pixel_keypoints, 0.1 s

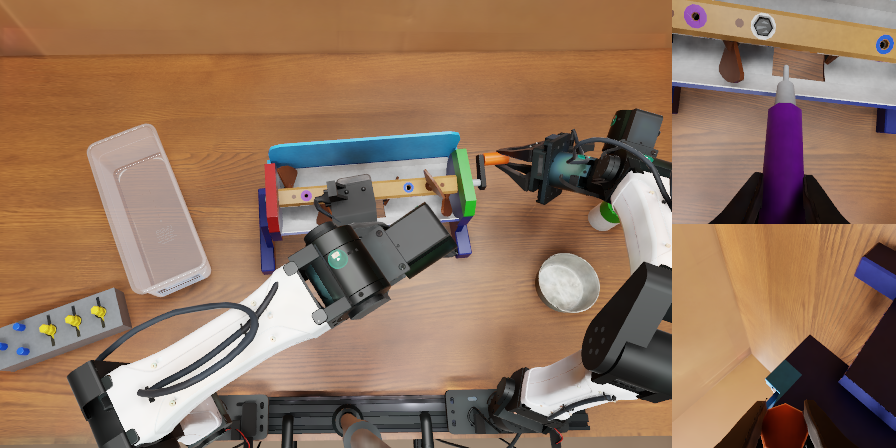R 284 -110 819, -69 -28 67, 6 90 44, 21. L 35 29 676, 4 -15 99, 98 -19 -7, 18. Camera 917, 1 -33 -94

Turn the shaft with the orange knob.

R731442540663409541660433533 L580560445592527450575538454
